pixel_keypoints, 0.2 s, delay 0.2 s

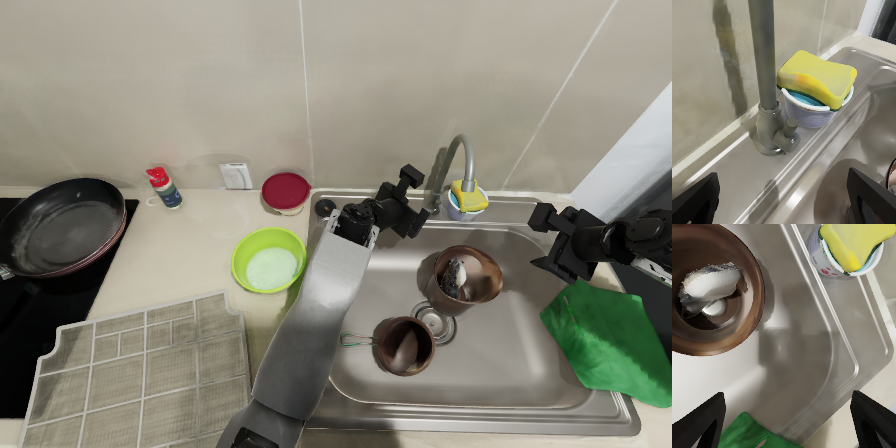R 402 42 639, -15 9 99, 50 -85 15, 76. L 180 -45 752, 71 -23 67, 64 62 -46, 76. Base. Head 0 54. Camera 712, 1 -58 -81

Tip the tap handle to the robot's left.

R766531500 L552480536598483535566445534 B500500499 E500499
